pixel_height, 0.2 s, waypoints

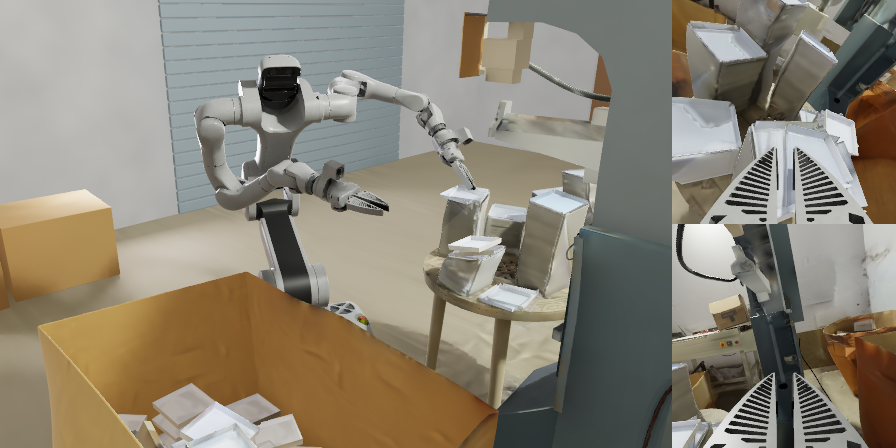R 128 525 1557, 74 9 -67, -67 20 -71, 19. L 475 591 2003, 36 62 -69, -61 -40 -68, 20. Base. Camera 832, 0 34 94, 100 0 0

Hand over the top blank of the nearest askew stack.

R382209307500500500501 L470187240500500500480 B500500500
